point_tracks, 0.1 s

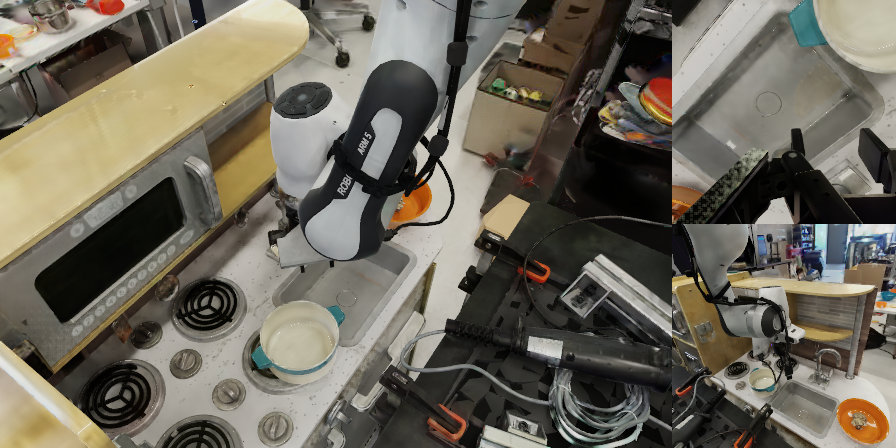R -33 64 865, 1 60 80, -98 18 -12, 45. Camera 867, 0 -67 -74
0: (312.7, 218.3, 0.769)
1: (335.4, 258.9, 0.869)
2: (296.9, 266.3, 0.861)

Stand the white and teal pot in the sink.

0: (294.0, 235.7, 0.748)
1: (317.8, 275.2, 0.848)
2: (281.6, 279.8, 0.843)
